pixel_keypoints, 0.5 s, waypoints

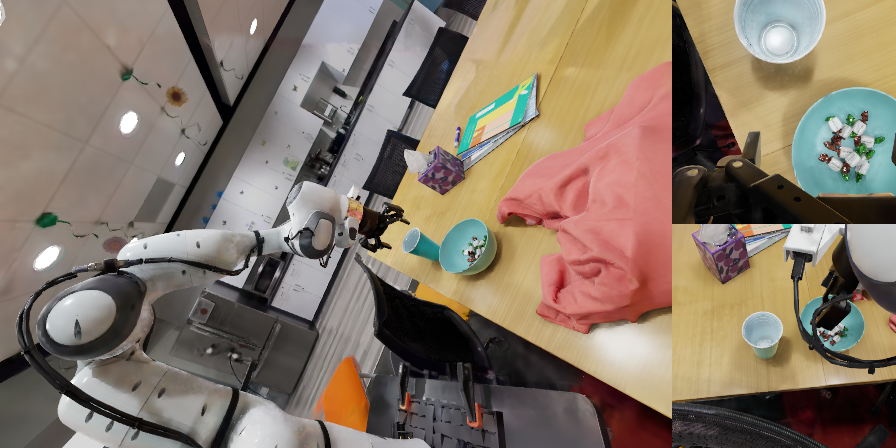R 187 33 758, 83 30 47, 49 -80 -34, 88. Camera 568, -88 -43 -22

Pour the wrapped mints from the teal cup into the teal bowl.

done
